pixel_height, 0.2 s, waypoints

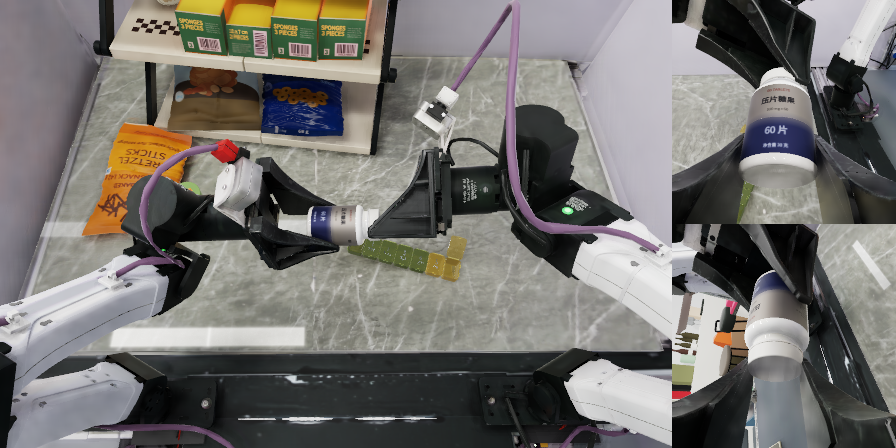R 60 475 241, -99 17 3, 16 86 49, 38. L -1 485 242, 99 -16 -3, -3 -2 -100, 50. Camera 755, 1 89 45, 100 -2 0

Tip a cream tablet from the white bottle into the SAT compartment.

R378222280564490498462 L329225270500500500458
